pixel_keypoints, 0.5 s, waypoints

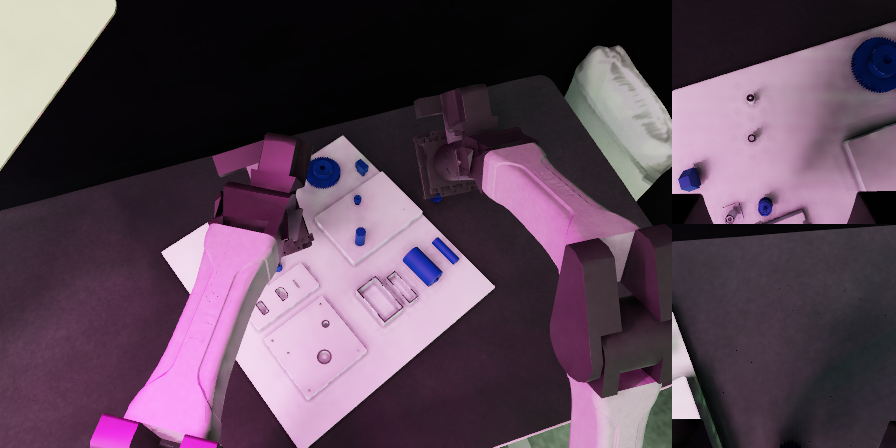R 173 -58 859, -12 -7 99, 97 -20 11, 37. L -79 36 751, -12 0 99, 94 -32 11, 28. Camera 757, 0 -47 -88

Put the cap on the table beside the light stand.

R622415440575424445605410448 L445561568456556557429569555
